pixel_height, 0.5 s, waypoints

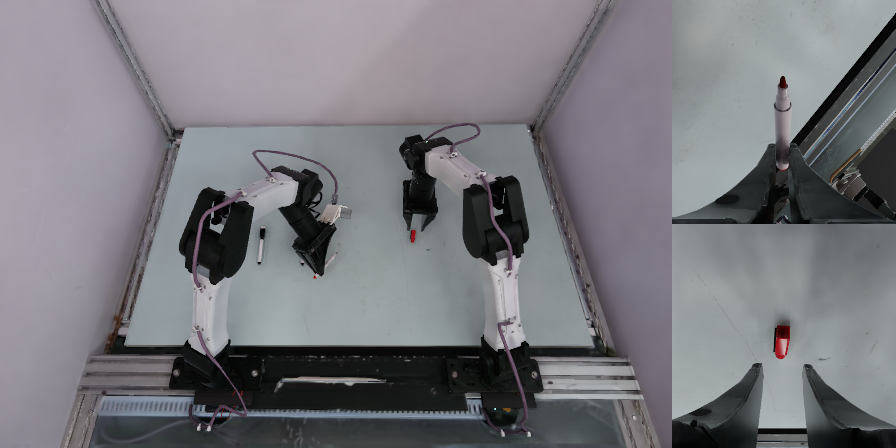R 179 929 551, 0 100 -2, 100 0 -9, 31. L -68 902 416, 49 77 -41, 60 -64 -48, 8. Camera 974, -3 86 51, 100 3 0

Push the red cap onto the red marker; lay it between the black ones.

R413231011501508500501 L321268071500500500492
